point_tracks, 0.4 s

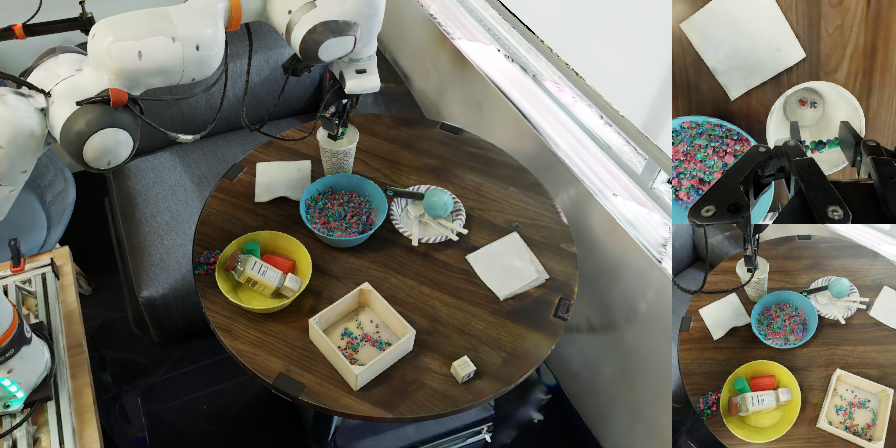R 5 -196 1316, -12 60 79, 50 -65 57, 39. Camera 1010, 0 -64 -76
0: (346.1, 84.6, 1.221)
1: (331.1, 137.6, 1.299)
2: (345.1, 121.6, 1.333)

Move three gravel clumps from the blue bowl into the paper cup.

0: (344.6, 90.9, 1.230)
1: (329.1, 145.0, 1.305)
2: (346.1, 124.8, 1.346)
